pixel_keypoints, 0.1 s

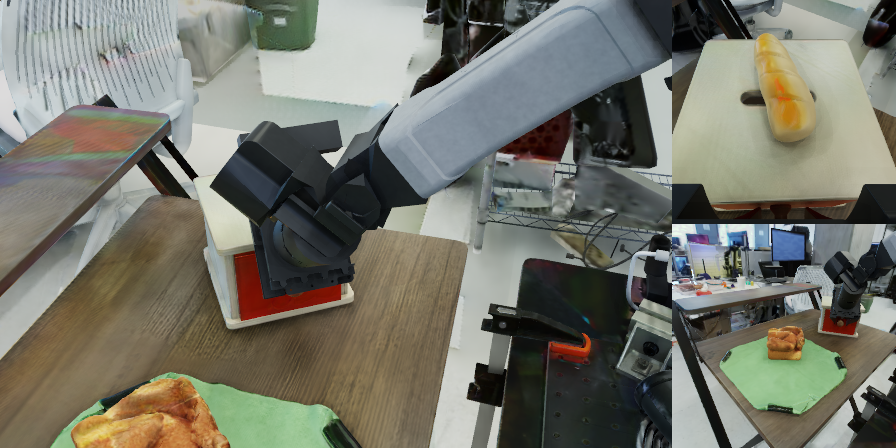R -42 62 735, -23 8 97, 95 -18 24, 37. Camera 531, 0 -82 -57

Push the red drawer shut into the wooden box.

R476587511427595508474580508
